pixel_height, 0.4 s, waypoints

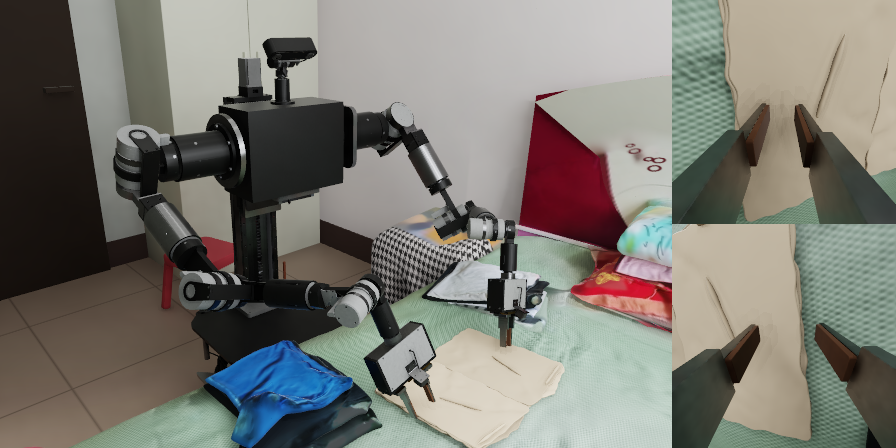R 184 759 946, 39 92 -9, -75 26 -61, 50. L 445 768 1208, -5 92 -38, -67 -31 -67, 22. Base. Camera 798, 0 34 94, 100 0 0

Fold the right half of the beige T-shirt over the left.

R423409024501499499499 L505344023500500500501 B500500500
